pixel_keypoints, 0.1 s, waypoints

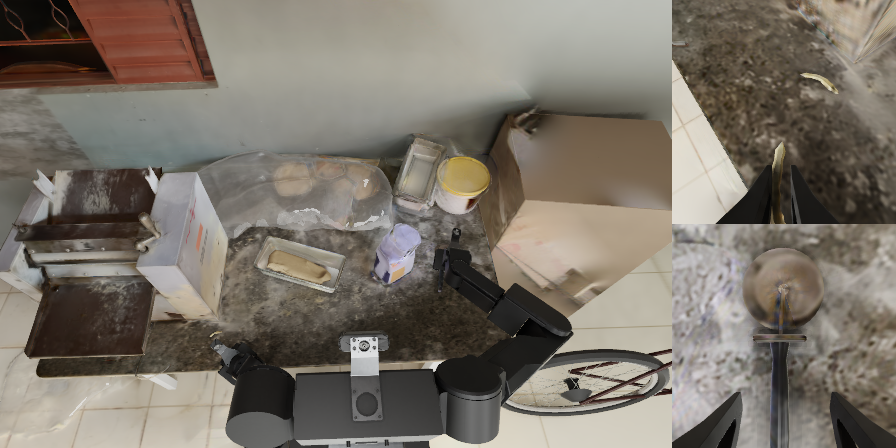R 375 136 1306, 10 21 97, 97 18 -14, 55. L -327 397 1156, -61 5 79, 55 -70 46, 11. Camera 1227, -1 -55 -83

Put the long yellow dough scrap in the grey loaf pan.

R617555500597557501622564500 L408711467398684473393690478
